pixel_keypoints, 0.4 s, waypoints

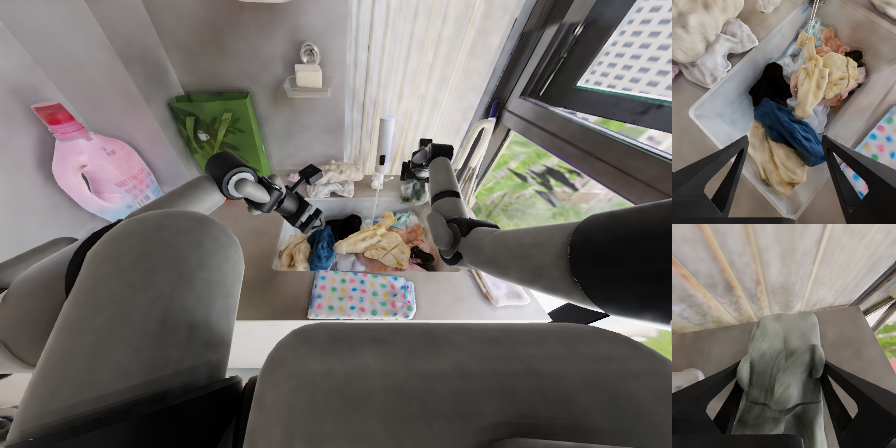R 307 -184 774, 14 -1 99, 98 12 -14, 81. L -69 -22 549, 46 26 85, 67 53 -52, 89. Base. Camera 471, 0 -70 -71

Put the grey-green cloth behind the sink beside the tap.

R584418512568427506583429514 L445465500
